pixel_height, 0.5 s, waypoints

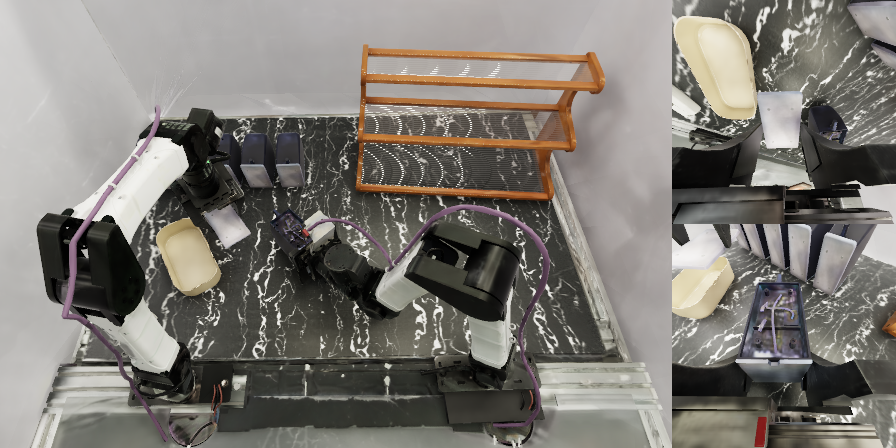R -93 793 411, -65 25 72, 74 2 67, 61. L -262 713 447, -10 98 15, 81 -1 59, 59. Camera 849, -2 86 51, 100 2 0

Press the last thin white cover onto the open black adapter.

R304248056500500500479 L274210149500486501480
